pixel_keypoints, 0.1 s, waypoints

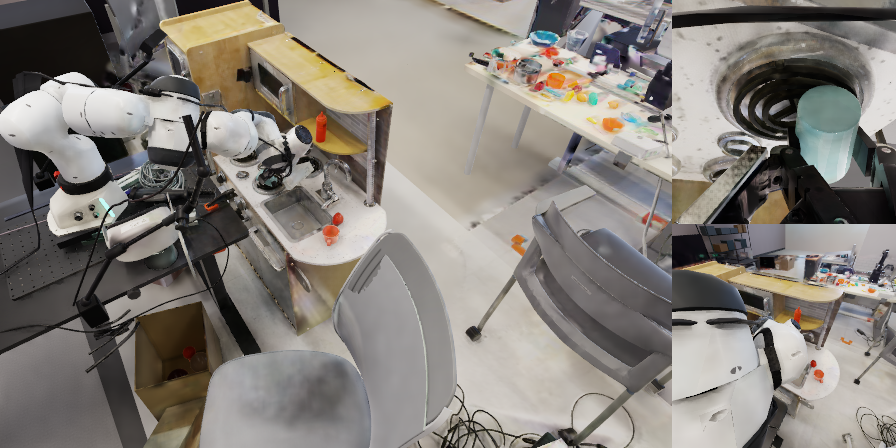R -263 -173 1659, -47 34 82, -57 59 -57, 44. Camera 1118, 0 -69 -72

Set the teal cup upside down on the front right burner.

R439404485429422479424427493
